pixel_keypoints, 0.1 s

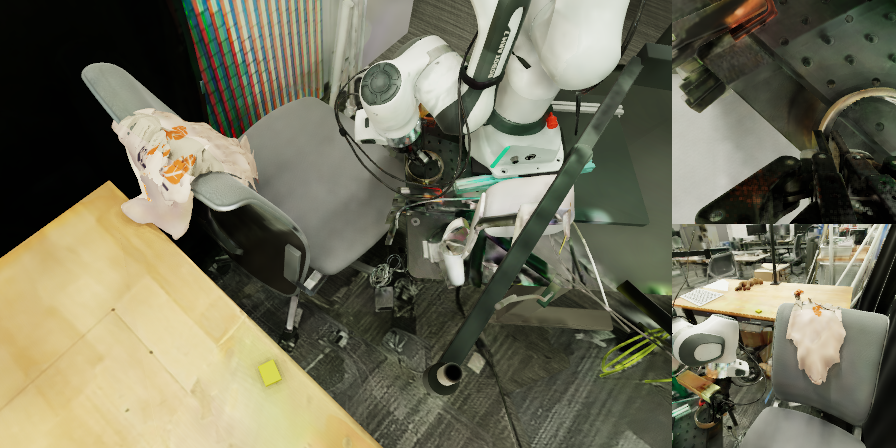R 178 -160 999, 32 18 93, 63 69 -35, 7. Camera 686, 1 -46 -89

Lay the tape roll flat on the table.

R565359461571385464577394466
